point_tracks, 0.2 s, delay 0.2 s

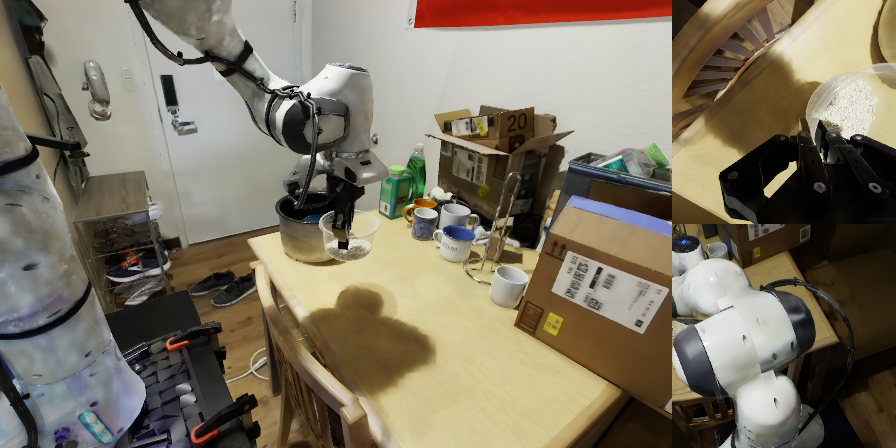R 17 39 703, -1 85 53, 21 -52 83, 12. Camera 573, 3 -88 -47
0: (345.1, 192.4, 0.639)
1: (342.3, 246.3, 0.690)
2: (345.1, 237.9, 0.717)

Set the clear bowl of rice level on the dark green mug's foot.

0: (326.8, 161.7, 0.730)
1: (325.6, 210.3, 0.785)
2: (327.5, 206.4, 0.802)
